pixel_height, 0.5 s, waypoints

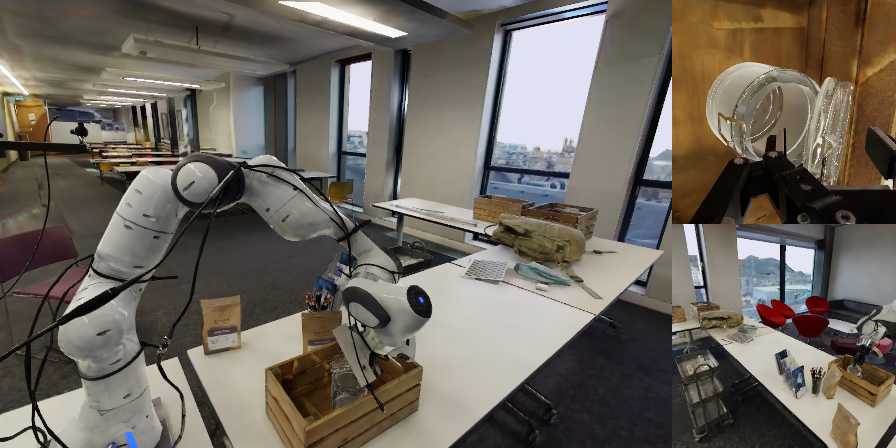R 53 583 752, -36 81 47, -50 -59 63, 65. Camera 717, 1 26 97, 100 -3 0

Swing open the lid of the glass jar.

R347353156500500501435
